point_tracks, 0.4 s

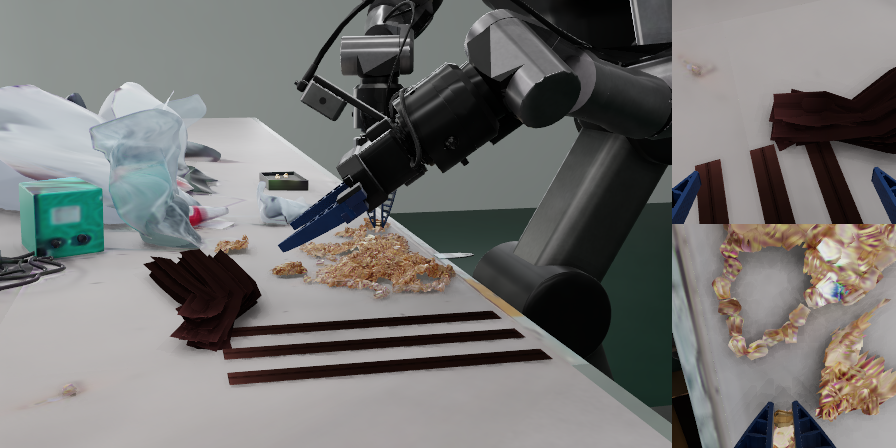R 73 -7 1389, 1 99 13, -99 3 -10, 11. L -40 8 838, -81 57 16, 5 -20 98, 101. Camera 311, 0 -98 -21
0: (377.7, 150.0, 1.374)
1: (387.1, 219.7, 1.391)
2: (369.4, 220.2, 1.388)
10: (392.4, 164.4, 0.819)
11: (303.1, 220.2, 0.897)
12: (291.5, 244.3, 0.779)

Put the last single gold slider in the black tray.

0: (367.0, 109.7, 1.414)
1: (369.4, 178.1, 1.434)
2: (358.0, 177.6, 1.433)
